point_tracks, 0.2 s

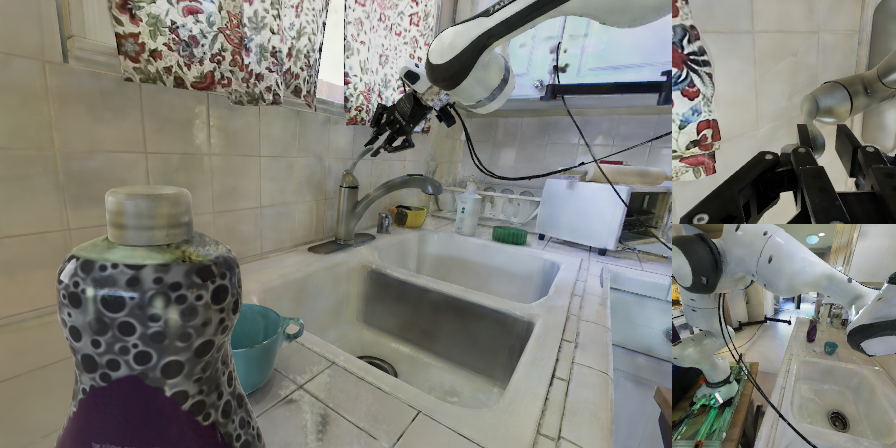R 92 -187 810, -60 53 60, 48 84 -26, 25. Camera 249, 6 -98 -21
0: (408.5, 112.9, 0.738)
1: (368.5, 141.6, 0.816)
2: (377.8, 155.6, 0.804)

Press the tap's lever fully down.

0: (414.1, 125.5, 0.732)
1: (373.4, 154.8, 0.807)
2: (383.3, 168.6, 0.795)
